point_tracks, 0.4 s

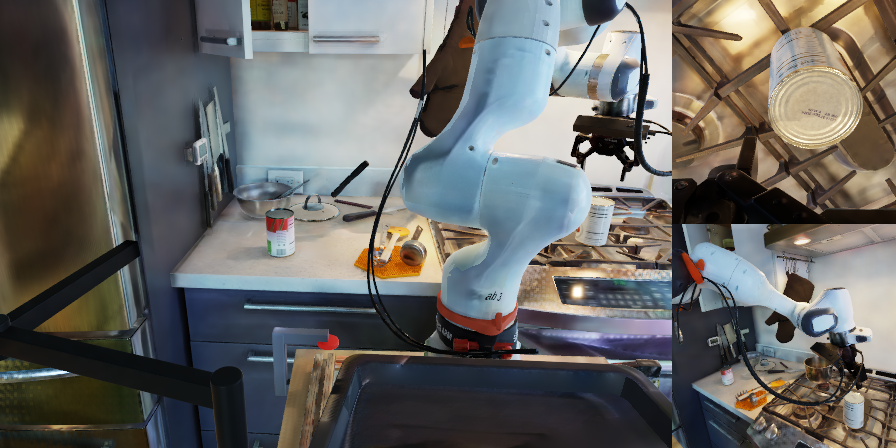R 661 -116 1247, 11 86 50, -78 -24 58, 88. Camera 574, 0 -93 -37
0: (609.6, 131.3, 1.187)
1: (626.0, 181.3, 1.216)
2: (578.8, 173.3, 1.278)

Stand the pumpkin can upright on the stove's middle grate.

0: (610.0, 129.9, 1.184)
1: (626.6, 180.4, 1.210)
2: (579.4, 172.5, 1.274)
